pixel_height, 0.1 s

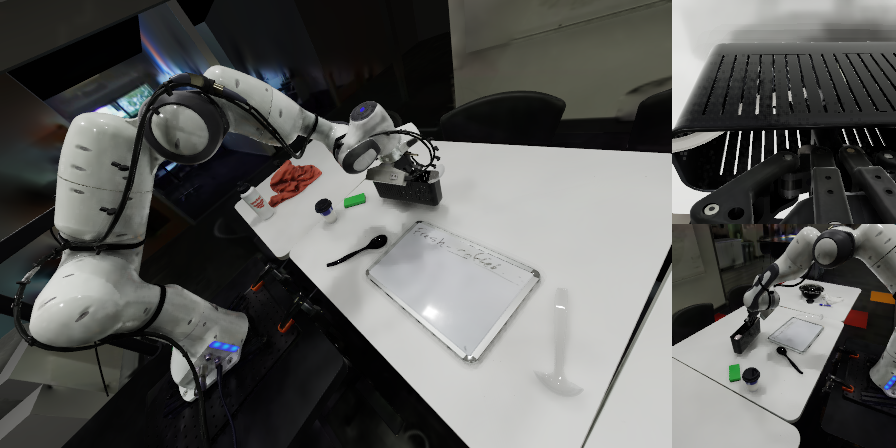R 79 488 674, 25 92 30, -74 -2 67, 3. Camera 610, -28 63 73, 91 41 0

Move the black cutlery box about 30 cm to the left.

R405178126500501498497
